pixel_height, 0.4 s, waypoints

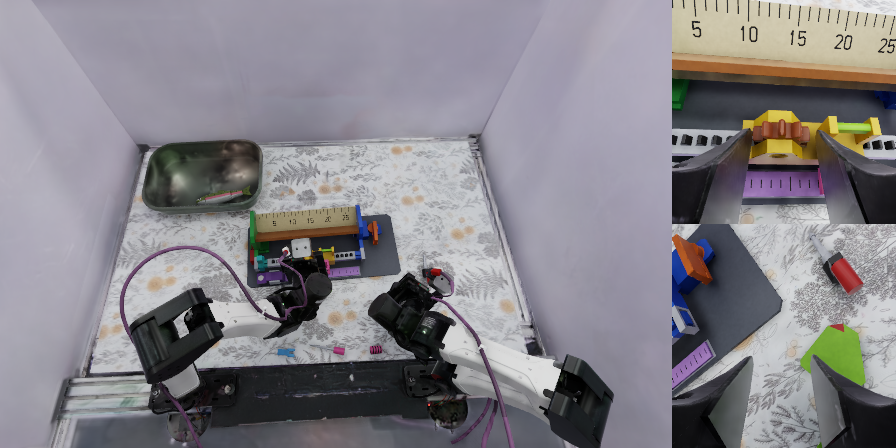R 179 885 296, 23 51 83, 83 35 -45, 50. L -71 885 387, -5 26 96, 99 -12 9, 53. Camera 966, 1 88 48, 100 -1 0

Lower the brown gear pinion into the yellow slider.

R413284083452470477500 L307258080500499502510
